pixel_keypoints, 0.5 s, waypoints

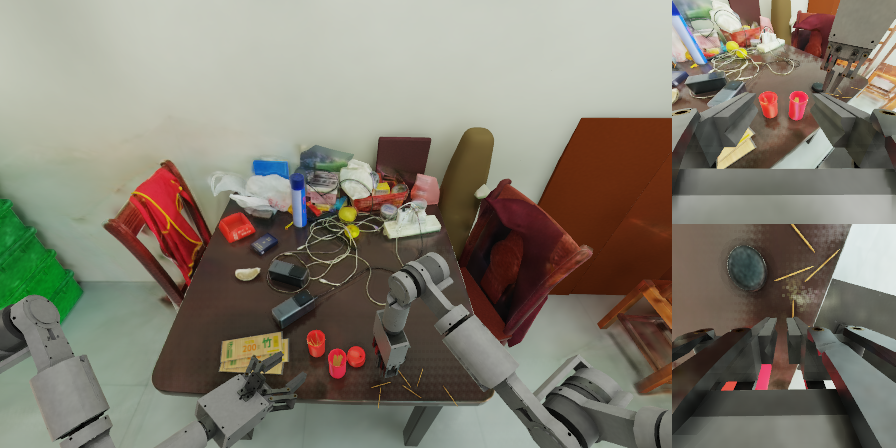R 119 367 821, -1 73 69, 25 67 -70, 11. L -103 324 722, 57 -14 81, 77 43 -47, 60. Base. Camera 900, 0 -73 -68

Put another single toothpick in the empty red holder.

R560703534552722533557745526 L413759500468733498442696502 B500500500
